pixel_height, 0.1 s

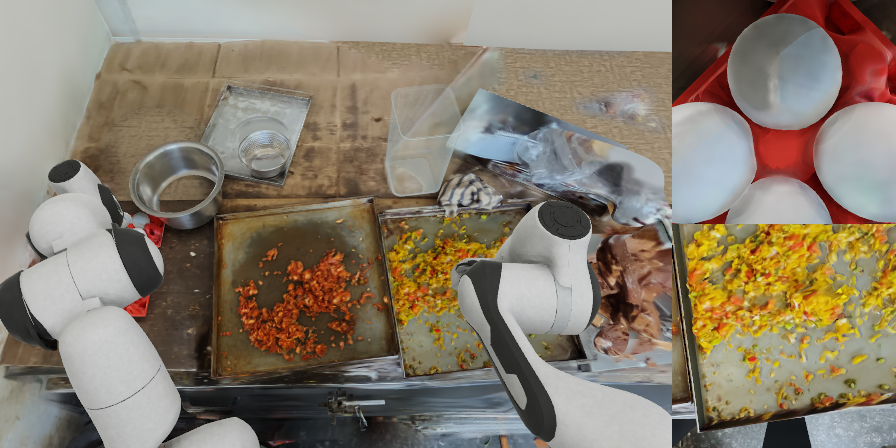R 299 844 316, -1 100 1, 100 1 -4, 78. L -583 1103 578, -1 100 0, 70 0 -71, 53. Camera 1164, -1 88 48, 100 1 0

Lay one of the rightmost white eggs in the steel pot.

R500291319500500500501 L118233060501500500499
